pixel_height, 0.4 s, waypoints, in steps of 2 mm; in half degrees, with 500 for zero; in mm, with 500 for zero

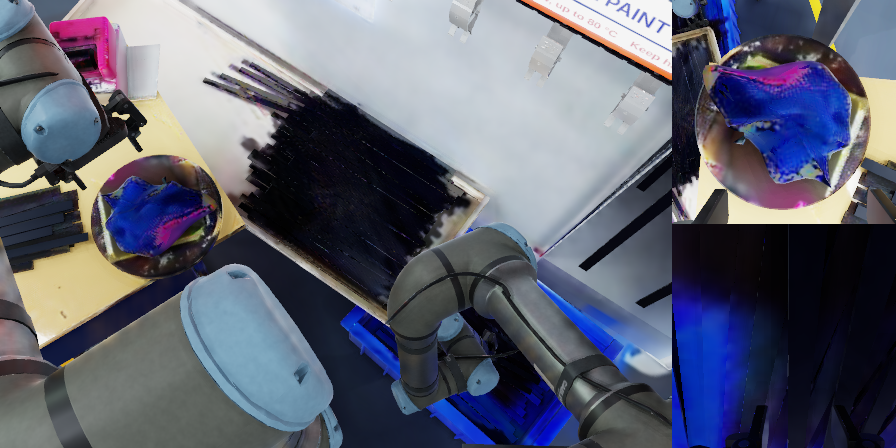R 386 1757 240, 47 87 -17, 51 -11 86, 45. L -320 886 401, 10 99 -12, -78 0 -63, 88. Camera 1903, 0 94 33, 100 0 0

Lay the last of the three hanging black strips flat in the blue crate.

R504364141503506488501 L111167508500500500500
